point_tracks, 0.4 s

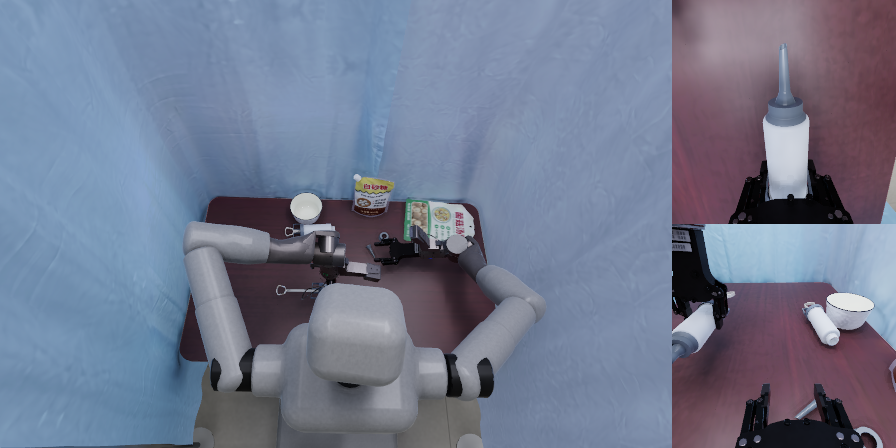R 143 96 1341, -96 7 28, 7 -87 49, 51. L -12 214 1259, 2 55 83, -5 83 -55, 43. Camera 1285, 2 -48 -88
0: (413.9, 250.2, 1.307)
1: (377.9, 261.7, 1.323)
2: (378.4, 242.8, 1.358)
10: (331.0, 274.2, 1.159)
11: (331.7, 300.2, 1.242)
12: (332.8, 282.0, 1.277)

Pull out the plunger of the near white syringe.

0: (414.3, 250.1, 1.308)
1: (378.4, 261.7, 1.323)
2: (378.8, 242.6, 1.358)
10: (334.9, 286.6, 1.191)
11: (330.4, 303.3, 1.288)
12: (330.6, 297.5, 1.298)
